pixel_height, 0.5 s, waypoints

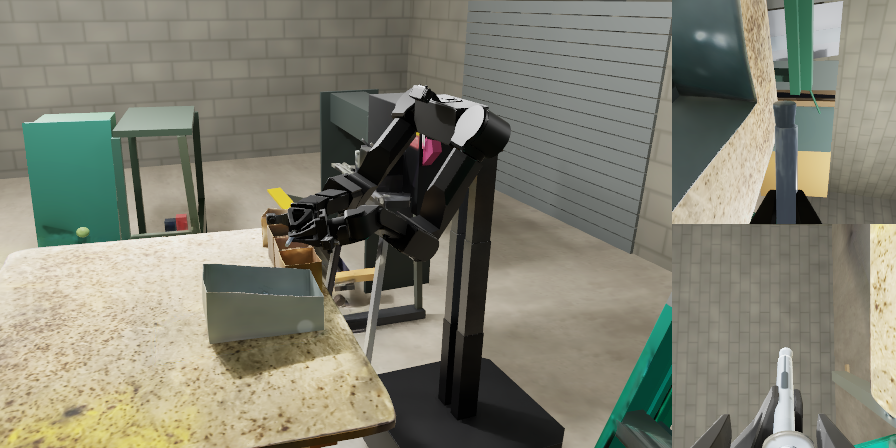R -107 571 1505, -18 0 -98, 0 100 0, 41. L -106 576 1479, -98 20 -1, -20 -98 1, 9. Camera 817, 0 34 94, 100 0 0

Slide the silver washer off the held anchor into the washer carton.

R295233244501500501459 L295237242500500500491
